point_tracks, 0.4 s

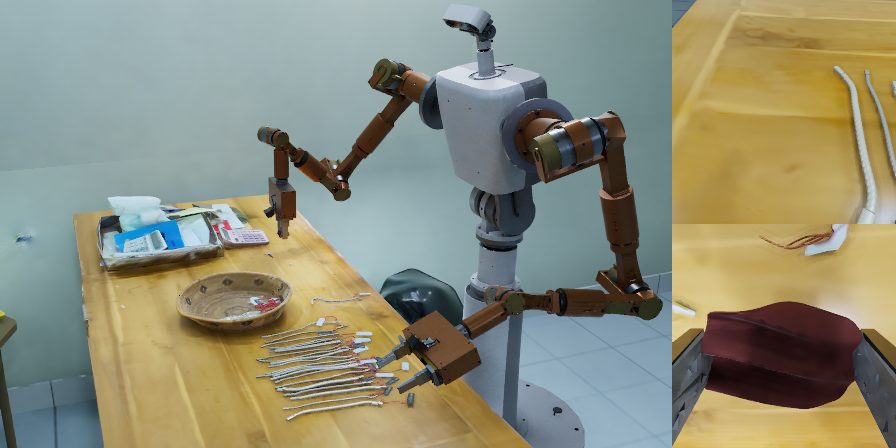R -159 23 2249, -1 94 34, -31 -33 89, 46. L 111 291 1454, -86 47 -18, -37 -34 86, 84. Camera 874, 0 -94 -34
0: (281.9, 193.4, 2.208)
1: (285.4, 235.5, 2.219)
2: (279.9, 228.1, 2.279)
10: (445.5, 343.5, 1.476)
11: (382.2, 361.0, 1.499)
12: (405.6, 388.8, 1.409)

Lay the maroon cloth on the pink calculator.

0: (255.8, 187.8, 2.295)
1: (257.0, 227.8, 2.311)
2: (256.7, 221.6, 2.362)
10: (445.5, 343.5, 1.476)
11: (382.2, 361.1, 1.499)
12: (405.5, 388.7, 1.409)
